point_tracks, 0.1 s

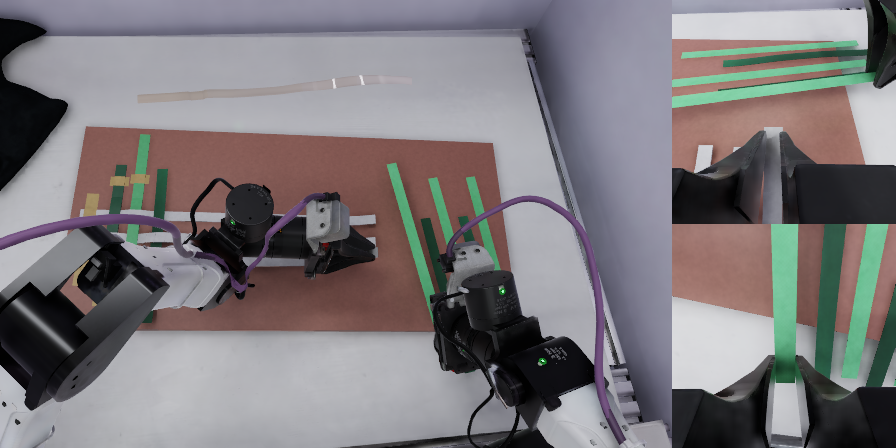R 153 163 818, -22 -9 97, 96 -17 20, 15. L 44 38 828, 98 5 18, 2 92 -40, 14. Camera 847, 11 -39 -91
0: (485.8, 368.6, 0.702)
1: (433.9, 342.9, 0.815)
2: (457.0, 337.7, 0.822)
10: (282.1, 246.8, 0.807)
11: (367.5, 261.9, 0.821)
12: (366.4, 239.4, 0.835)

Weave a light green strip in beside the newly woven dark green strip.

0: (468.0, 400.0, 0.686)
1: (425.0, 368.8, 0.802)
2: (444.9, 366.5, 0.806)
10: (282.1, 246.8, 0.807)
11: (367.4, 259.6, 0.823)
12: (366.5, 241.7, 0.834)
